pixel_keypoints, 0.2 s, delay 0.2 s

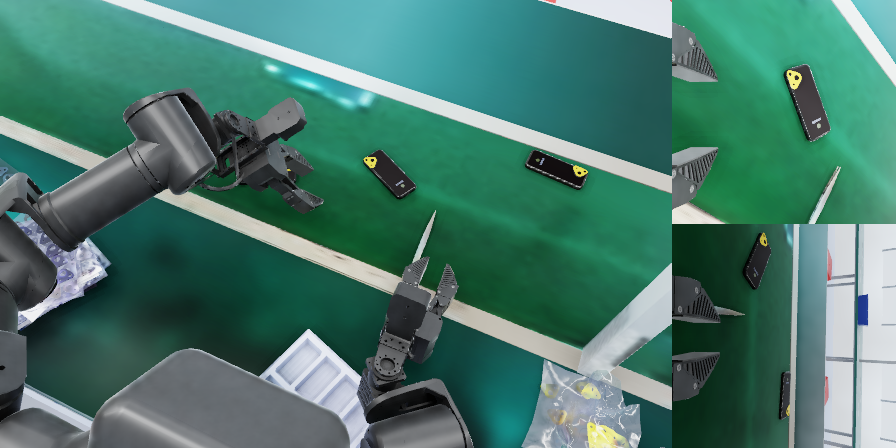R 162 77 1013, 37 -56 74, 92 34 -20, 29. L -45 -67 1107, 51 24 83, 28 86 -42, 63. Camera 972, 0 -51 -86

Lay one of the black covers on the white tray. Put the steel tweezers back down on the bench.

R562616534571536527596550528 L404346531432433525432376532
